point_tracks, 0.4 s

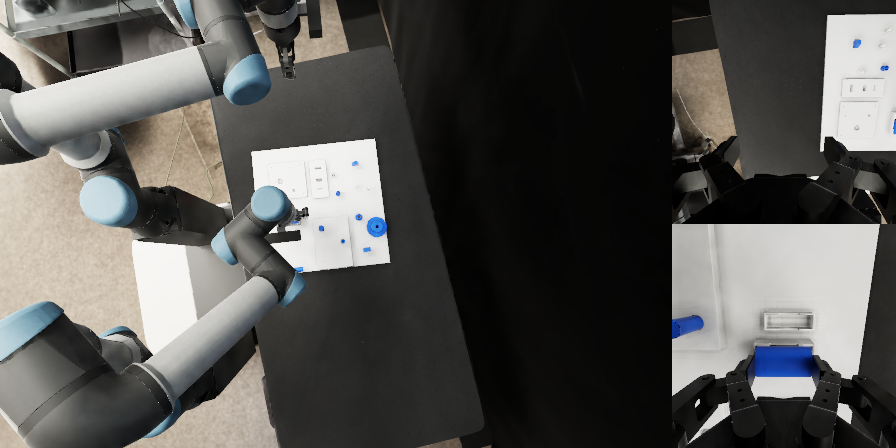R -141 -17 1039, 0 10 100, -99 11 -2, 54. L -108 -384 820, 0 9 100, 10 99 -9, 85. Camera 1081, 0 -10 -100
0: (281.3, 212.8, 0.919)
1: (300.1, 216.7, 1.039)
2: (274.7, 219.6, 1.038)
10: (281.4, 22.8, 0.701)
11: (291.1, 78.8, 0.816)
12: (287.2, 35.5, 0.825)

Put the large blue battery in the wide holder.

0: (281.7, 213.2, 0.923)
1: (293.6, 217.9, 1.043)
2: (281.7, 219.2, 1.042)
10: (281.5, 22.7, 0.701)
11: (291.1, 78.7, 0.815)
12: (287.3, 35.5, 0.825)
